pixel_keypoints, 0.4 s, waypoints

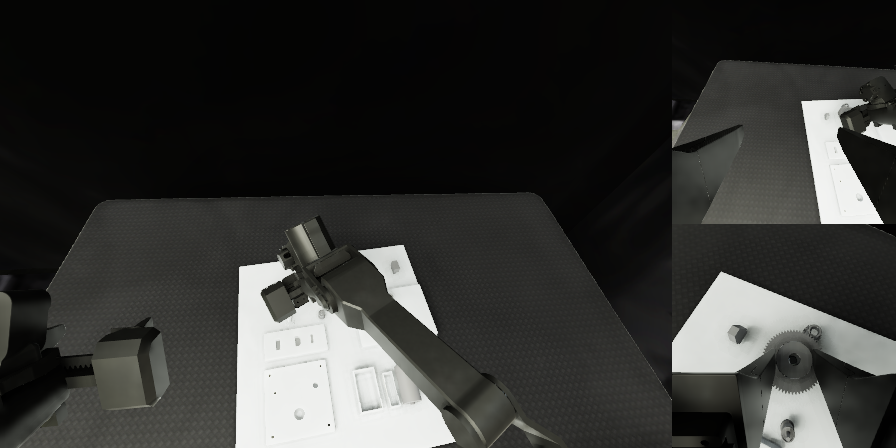R -61 113 610, -33 13 94, 83 -42 35, 31. L -247 112 316, -9 -18 98, 100 -6 8, 86. Camera 602, 3 -62 -79

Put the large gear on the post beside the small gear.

R487591515461594514480578510 L147804500321653500211666499
